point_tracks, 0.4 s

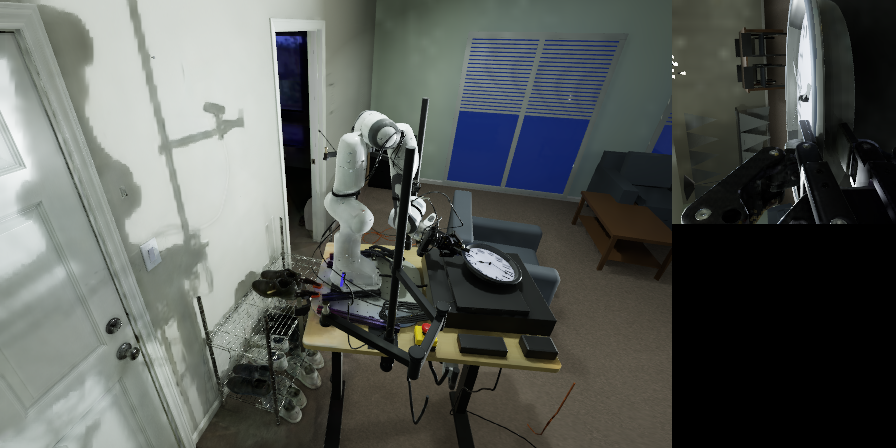R 540 118 1441, 88 44 -21, -25 78 57, 21. Camera 1012, 1 -87 -50
0: (438.2, 239.5, 1.466)
1: (467.5, 248.7, 1.429)
2: (462.9, 255.9, 1.453)

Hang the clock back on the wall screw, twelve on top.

0: (444.1, 220.3, 1.437)
1: (474.0, 228.1, 1.404)
2: (472.1, 232.1, 1.415)
